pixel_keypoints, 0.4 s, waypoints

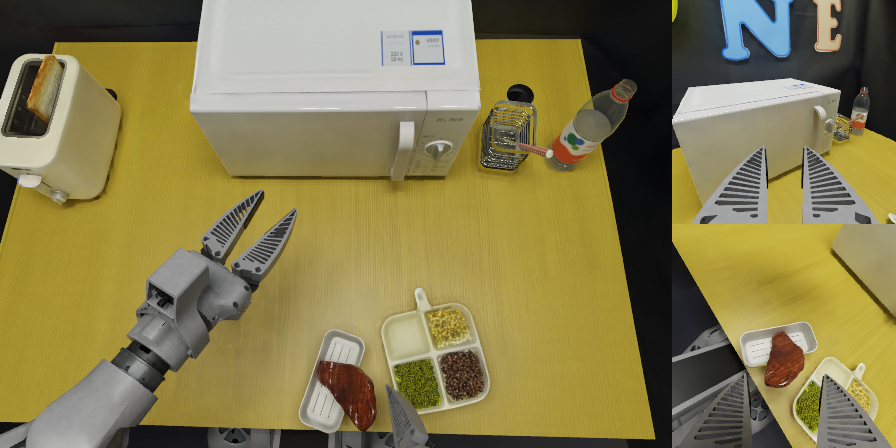R 52 282 609, -21 -12 97, 57 -82 2, 93. L -87 -20 602, 49 -69 53, 86 47 -18, 47. Base. Camera 797, -3 -31 -95

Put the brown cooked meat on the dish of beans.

R567871498512843499560741497 L384575500459497500417461501 B500500500
